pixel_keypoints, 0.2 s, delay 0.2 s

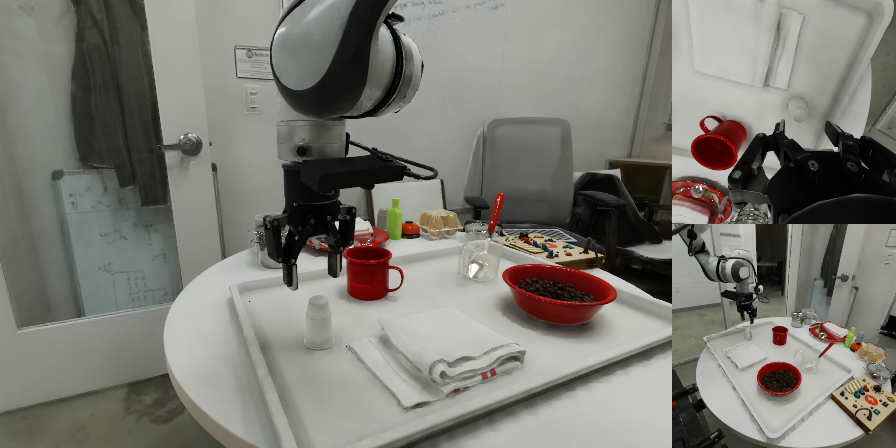R -32 77 517, 1 97 25, -80 15 -58, 64. Camera 311, -1 -97 -25

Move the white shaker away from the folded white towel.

R477454501503568500454589503
